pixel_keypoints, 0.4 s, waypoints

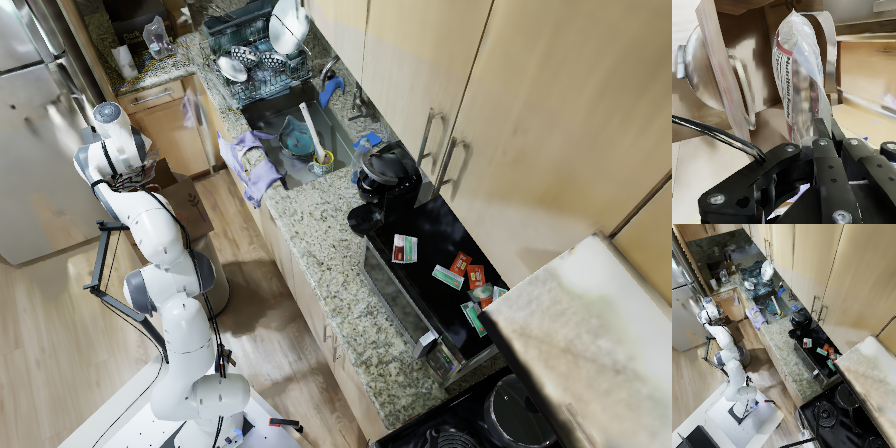R -661 -211 1655, -19 24 95, -35 -92 16, 4. Camera 1654, 2 -52 -85

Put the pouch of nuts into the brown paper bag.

R288399540298423537298417537
